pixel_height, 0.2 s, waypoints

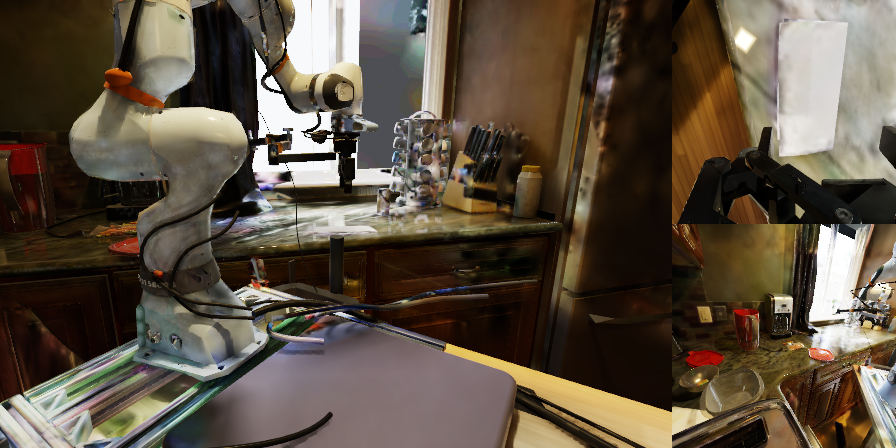R 29 174 1062, -1 100 1, -13 -1 99, 83. Camera 295, 0 25 97, 100 0 0

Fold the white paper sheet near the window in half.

R347192117499500499501
